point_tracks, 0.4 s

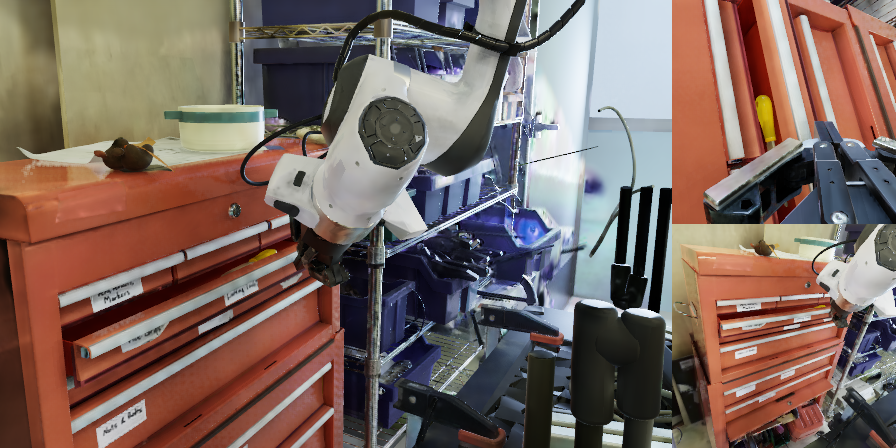R -46 53 875, -29 41 86, 44 86 -26, 0. Camera 418, 0 -97 -22
0: (327.6, 226.7, 0.771)
1: (300.3, 255.2, 0.877)
2: (306.5, 267.6, 0.872)

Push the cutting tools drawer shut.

0: (299.1, 233.1, 0.789)
1: (273.6, 258.7, 0.895)
2: (279.5, 271.3, 0.890)
